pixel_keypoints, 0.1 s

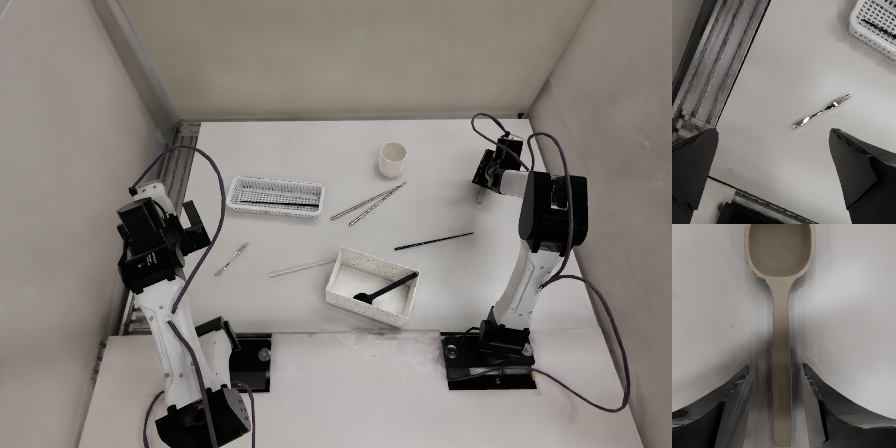R 442 -129 1130, 23 -22 95, 92 36 -14, 36. L -346 36 828, -31 -26 91, 91 -36 20, 92. Camera 951, 0 -49 -87

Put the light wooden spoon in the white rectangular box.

R653450513637439513657450512 L336554500366511500315539500
